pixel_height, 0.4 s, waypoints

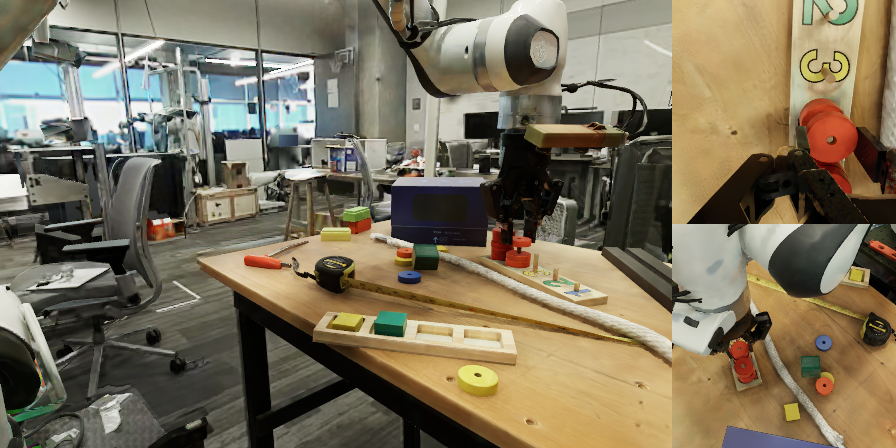R 291 172 672, 0 100 0, -96 0 -28, 36. Camera 233, 0 21 98, 100 2 0

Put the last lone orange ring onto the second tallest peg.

R519244047500500500517
